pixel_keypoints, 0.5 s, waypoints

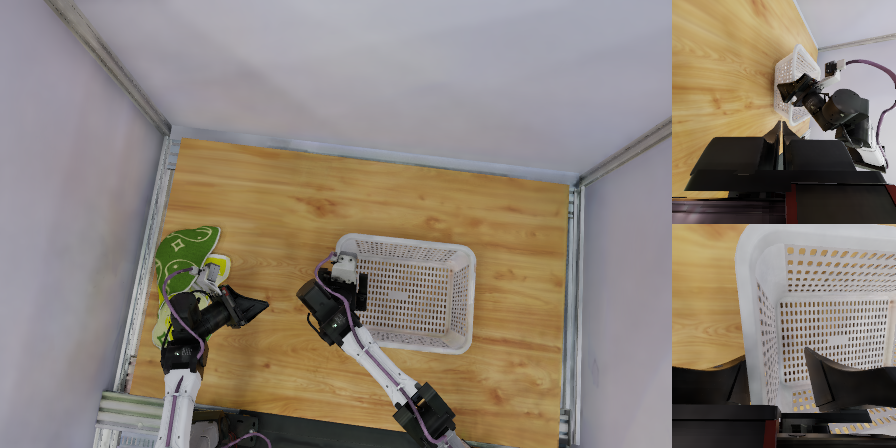R 30 159 1347, 23 -48 85, 97 12 -19, 70. L -174 186 1232, 71 -46 54, 53 -17 -83, 0. Camera 1414, 0 -21 -98

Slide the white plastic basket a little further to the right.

R504650462499603469537610462
